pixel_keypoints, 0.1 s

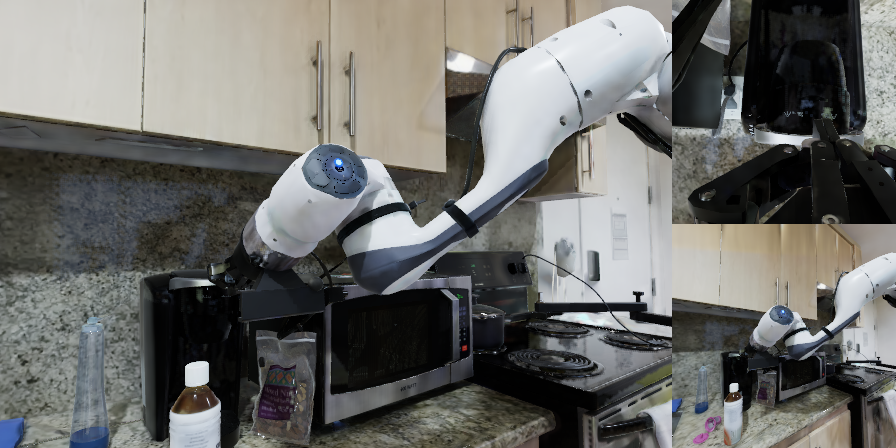R -172 106 660, -51 48 72, -83 -2 -56, 0. Camera 371, 0 -100 5

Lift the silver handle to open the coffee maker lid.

R416570534398608532383609528
